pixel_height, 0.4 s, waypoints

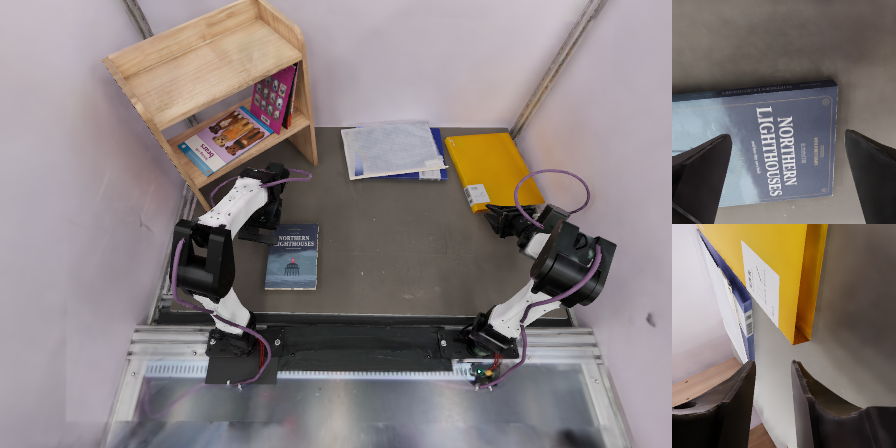R 453 886 528, -12 51 85, 6 86 -51, 26. L -208 860 458, -34 94 7, 5 -6 100, 83. Camera 938, -2 88 48, 100 2 0

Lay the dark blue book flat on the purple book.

R491211053500500500501 L267238067493496506501
